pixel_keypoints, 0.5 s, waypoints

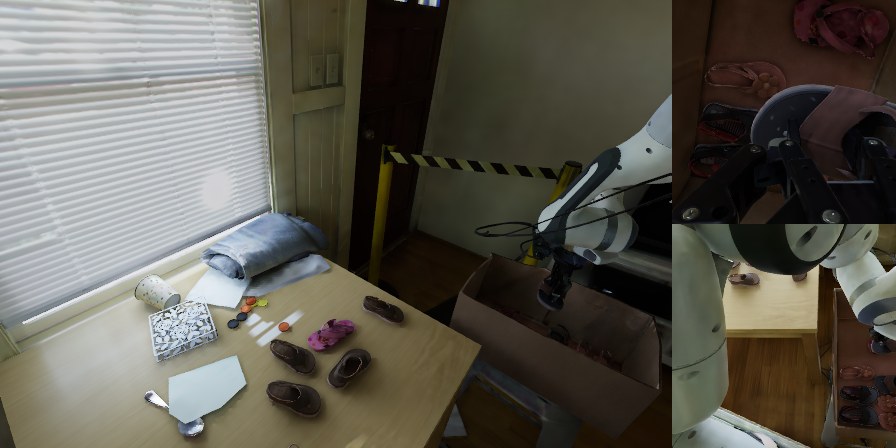R 632 203 953, -3 86 51, 45 -44 77, 35. Camera 754, 3 -85 -52

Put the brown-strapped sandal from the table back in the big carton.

R715593576700639588701633558
